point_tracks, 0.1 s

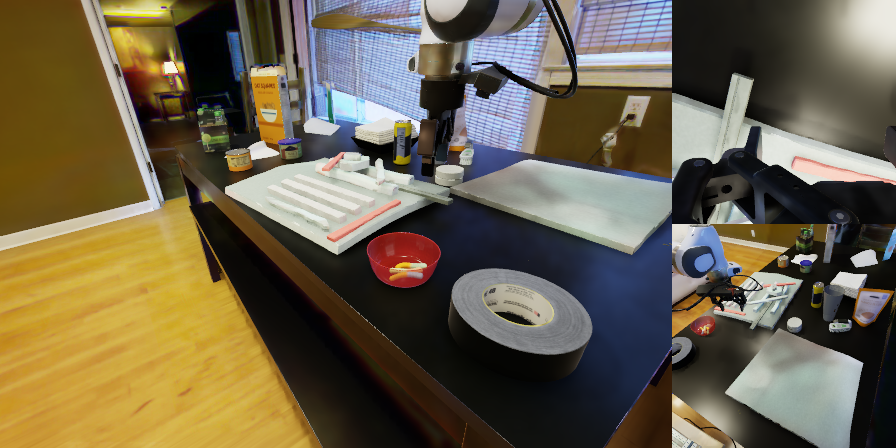R 195 -111 641, 6 88 48, -51 44 -74, 88. Camera 337, -6 -89 -46
0: (440.3, 104.1, 0.583)
1: (442.1, 160.0, 0.681)
2: (426.5, 177.1, 0.601)

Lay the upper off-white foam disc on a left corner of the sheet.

0: (438.6, 105.8, 0.632)
1: (443.9, 159.0, 0.724)
2: (422.6, 172.7, 0.650)
